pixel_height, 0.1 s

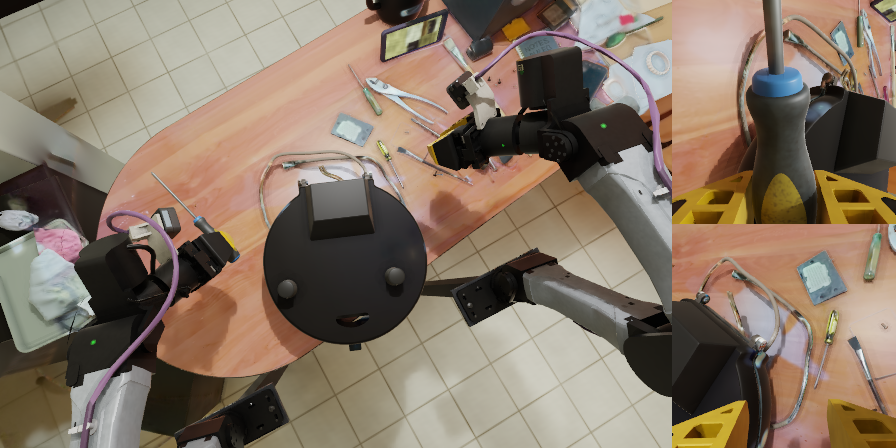R 176 573 246, -64 73 23, 65 37 66, 36. L -196 609 78, 42 68 61, 67 -68 29, 26. Camera 775, 0 98 18, 100 0 0

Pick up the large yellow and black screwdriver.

R458144183506501472501 L214249135478498516474
